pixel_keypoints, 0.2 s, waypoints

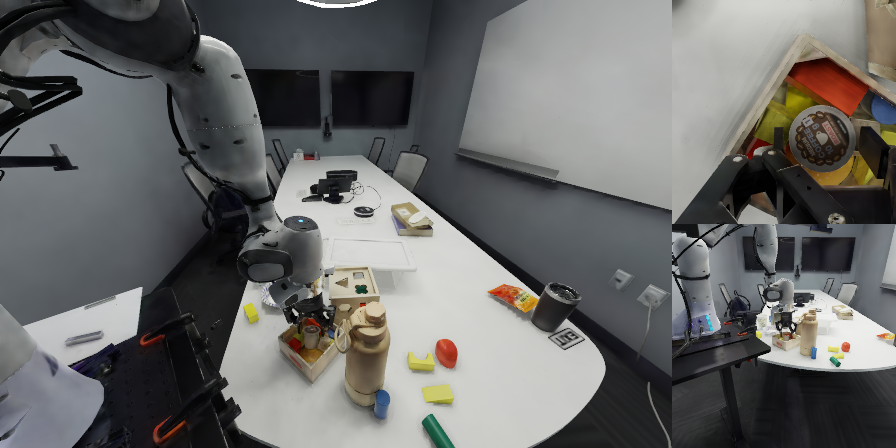R -69 301 598, 1 89 46, 99 5 -11, 62. Camera 597, -1 -89 -45

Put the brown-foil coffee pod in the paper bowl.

R473612497468657493482659500
